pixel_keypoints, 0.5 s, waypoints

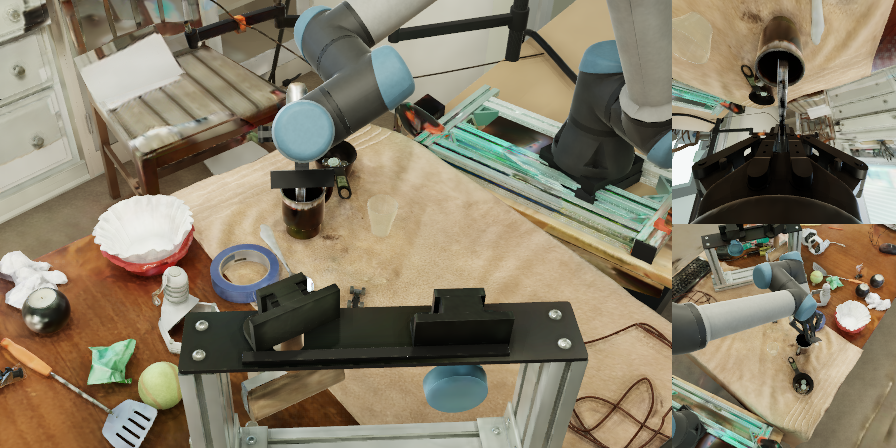R -60 -145 1270, -6 -11 99, -100 4 -6, 8. Camera 910, 0 -75 -67

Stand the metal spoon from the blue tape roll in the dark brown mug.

R466404518471398516457399516
